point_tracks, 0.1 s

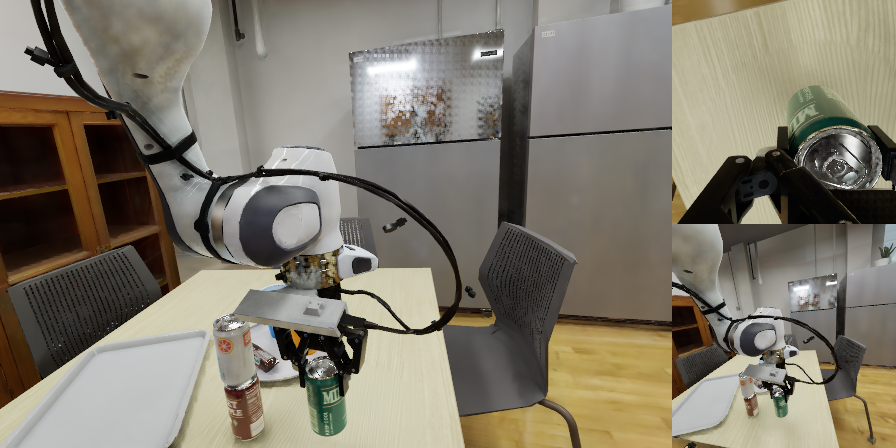R -18 239 533, 8 97 24, -93 -2 37, 59. Camera 485, -8 -97 -24
0: (316.7, 310.4, 0.504)
1: (348.8, 388.5, 0.518)
2: (300.5, 378.7, 0.548)

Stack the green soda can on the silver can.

0: (317.4, 309.4, 0.507)
1: (337.0, 384.4, 0.528)
2: (313.0, 379.6, 0.543)
